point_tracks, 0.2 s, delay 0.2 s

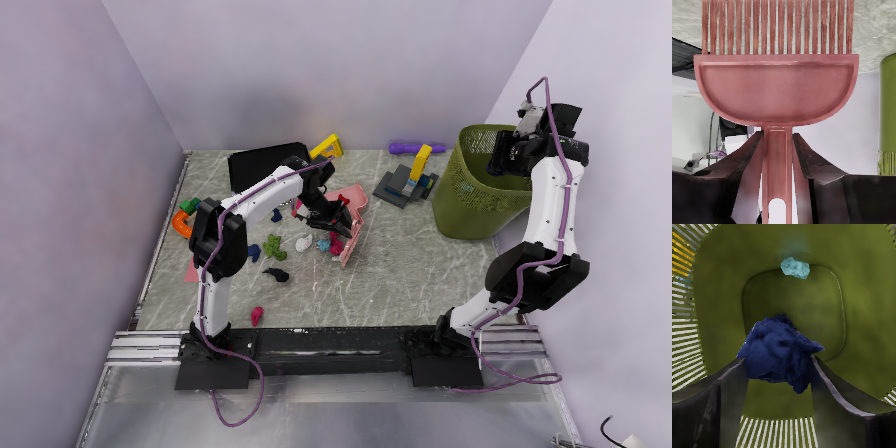R 437 -153 770, 9 -25 97, 99 14 -5, 45. L 35 22 809, 51 64 57, 45 -77 45, 22. Camera 858, 2 -52 -86
0: (522.5, 169.9, 0.654)
1: (486.0, 165.4, 0.772)
2: (510.8, 168.6, 0.768)
10: (325.8, 202.8, 0.740)
11: (351.6, 226.0, 0.819)
12: (345.2, 237.6, 0.800)

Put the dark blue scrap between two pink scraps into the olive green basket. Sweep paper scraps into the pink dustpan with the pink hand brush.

0: (525.6, 166.3, 0.637)
1: (497.7, 159.2, 0.750)
2: (505.5, 160.1, 0.749)
10: (295.4, 198.3, 0.715)
11: (323.8, 223.8, 0.791)
12: (321.0, 229.7, 0.782)
